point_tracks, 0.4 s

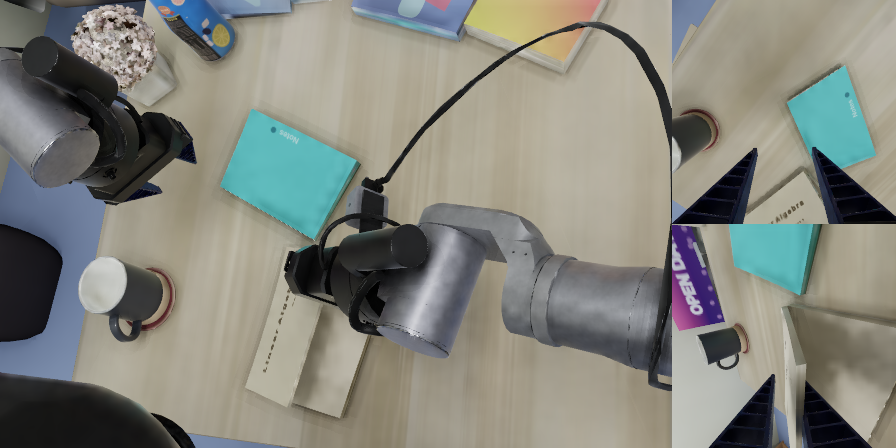R -35 76 871, -43 4 90, 86 33 39, 23. L -203 -63 895, 22 8 97, 77 -63 -12, 56. Camera 866, -36 -27 -89
0: (350.8, 291.1, 0.763)
1: (291.1, 281.4, 0.863)
2: (322.0, 291.8, 0.880)
10: (124.0, 157.2, 0.779)
11: (195.7, 153.7, 0.891)
12: (150.0, 192.7, 0.900)

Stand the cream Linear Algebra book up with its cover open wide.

0: (347.0, 291.2, 0.779)
1: (289.5, 281.9, 0.880)
2: (319.2, 291.9, 0.896)
10: (124.0, 157.1, 0.779)
11: (195.2, 154.0, 0.891)
12: (150.2, 192.4, 0.900)
